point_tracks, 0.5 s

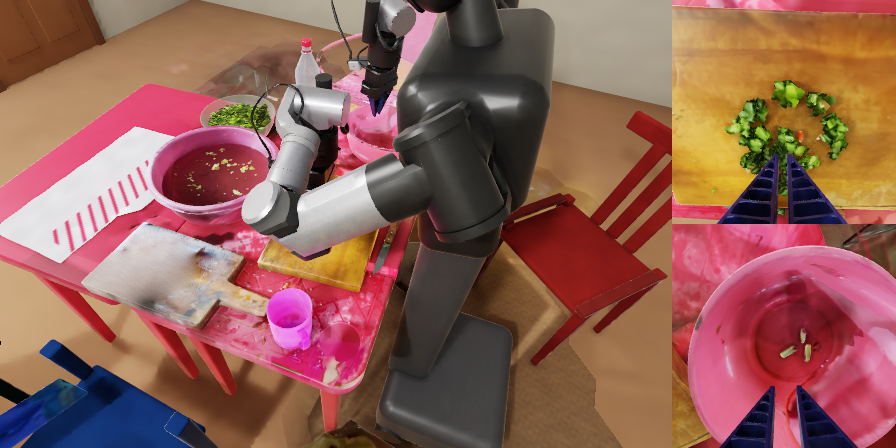R 119 -330 1142, -10 59 80, 69 -54 49, 19. L -37 -46 965, -4 66 75, 25 -72 64, 9. Camera 793, 1 -66 -75
0: (384.5, 75.5, 1.046)
1: (372.2, 114.7, 1.132)
2: (380.6, 109.5, 1.151)
10: (321.7, 168.8, 0.874)
11: (322.9, 201.5, 0.974)
12: (319.7, 209.6, 0.955)

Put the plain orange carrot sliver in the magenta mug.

0: (384.5, 75.5, 1.046)
1: (371.9, 114.8, 1.132)
2: (380.6, 109.5, 1.151)
10: (328.2, 175.0, 0.915)
11: (329.6, 206.4, 1.014)
12: (327.1, 213.9, 0.996)
